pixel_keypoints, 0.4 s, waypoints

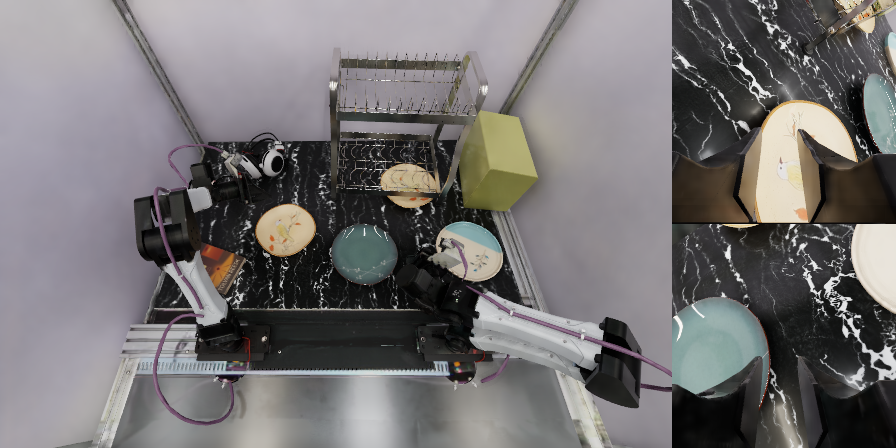R 226 103 803, 15 -54 83, 89 44 14, 30. L -236 -99 942, 82 -27 51, 56 17 -81, 31. Camera 853, -1 -51 -86

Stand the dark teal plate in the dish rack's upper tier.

R563601578563545546573556550 L399477542436465532432461522
